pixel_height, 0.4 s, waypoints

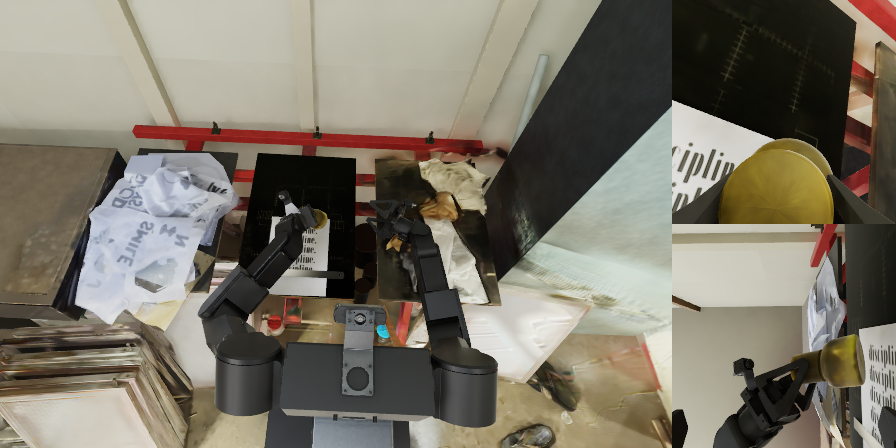R 137 1066 675, -87 1 49, 1 100 0, 99. L -74 1104 687, 24 66 71, 86 -49 16, 48. Camera 1238, 2 86 51, 100 -2 0

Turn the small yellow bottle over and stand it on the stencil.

R372212172500500500501 L302217127494502535483
